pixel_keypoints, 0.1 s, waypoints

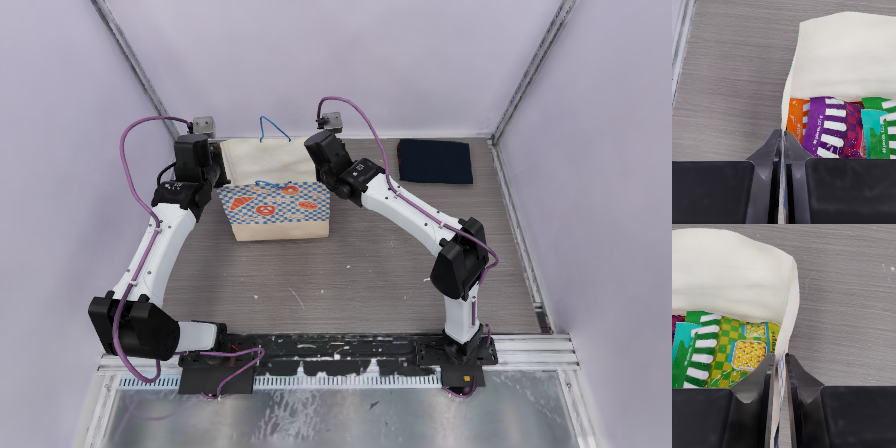R -23 -153 910, -15 -48 86, 99 -13 10, 9. L -302 -137 887, -13 -48 87, 99 -9 10, 3. Camera 972, -2 -50 -87

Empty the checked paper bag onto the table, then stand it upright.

R499438500489413501497412500 L373447499384419499378420500
